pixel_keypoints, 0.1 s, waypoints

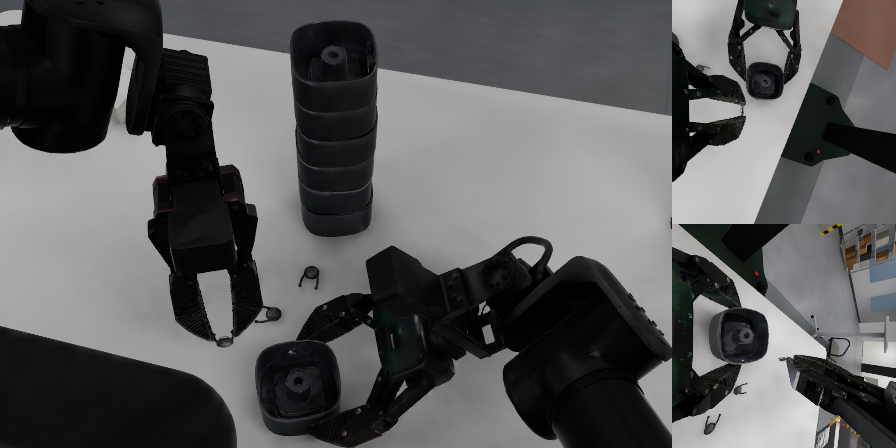R -41 168 1000, -81 42 41, -14 -82 56, 82. L -108 97 959, 6 79 61, -98 15 -10, 20. Camera 951, 0 -56 -83

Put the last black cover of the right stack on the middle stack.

R538700508444812515434728493 L403516502408666503428661500
